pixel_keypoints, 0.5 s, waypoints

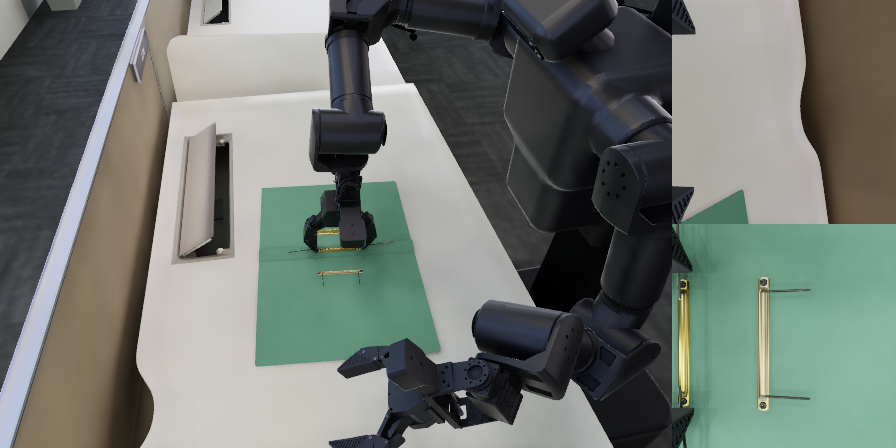R 7 56 1120, -2 60 80, -100 6 -7, 99. L -10 280 743, -81 36 47, 11 -69 71, 108. Camera 833, 0 -71 -70

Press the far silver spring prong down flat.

R505493514530538513475542512
